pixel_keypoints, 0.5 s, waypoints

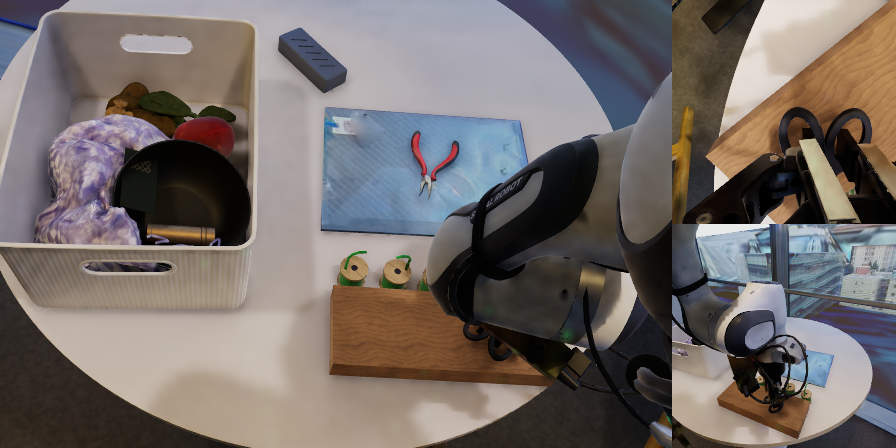R 196 133 884, -12 54 83, -76 -59 28, 19. Camera 847, 13 -55 -83

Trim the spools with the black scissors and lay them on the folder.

R719618492690689498675679488
